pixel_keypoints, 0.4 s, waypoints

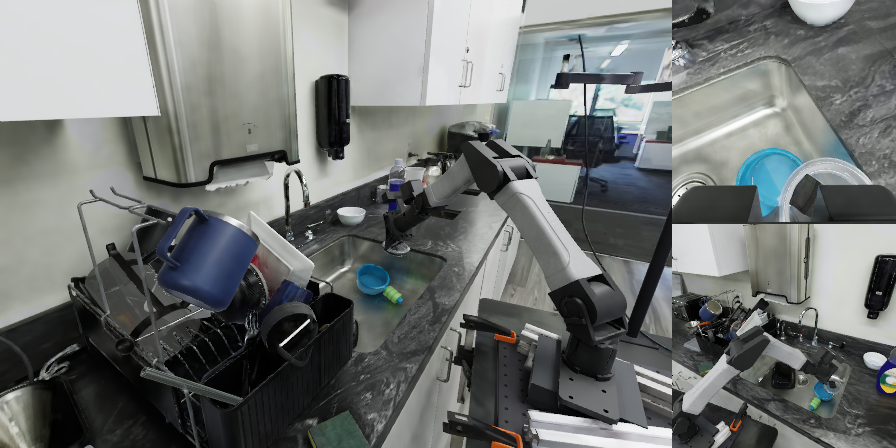R 172 76 1062, -46 40 80, 85 -8 53, 7. Camera 620, -1 -94 -35

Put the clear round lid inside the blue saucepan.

R567549487536563477539564474
